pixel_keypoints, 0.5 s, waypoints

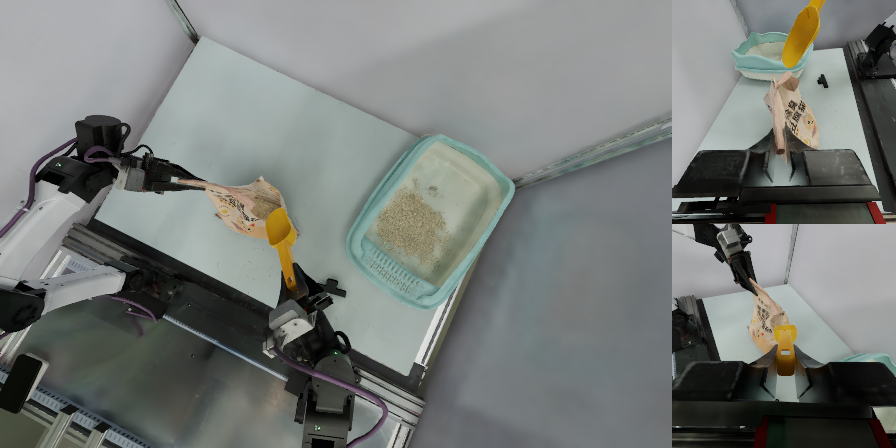R -85 92 534, -51 -83 22, 83 -54 -13, 21. L -319 -92 661, 96 23 14, -25 96 9, 12. Camera 907, 1 -11 -99

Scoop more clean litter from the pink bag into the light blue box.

R487658509451576503460568508 L310422491363449489365437490
